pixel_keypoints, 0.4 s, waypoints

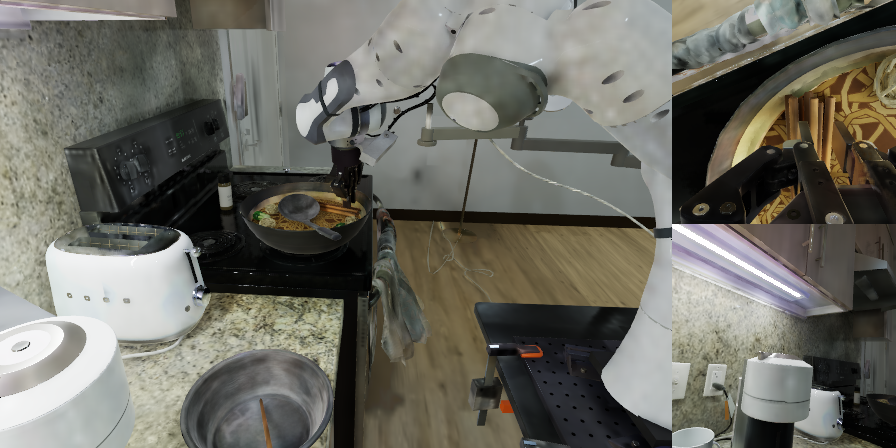R 34 -61 1072, 6 81 58, -48 53 -70, 22. Camera 491, 0 -91 -41

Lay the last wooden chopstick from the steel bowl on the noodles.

R506381422512445426505454429
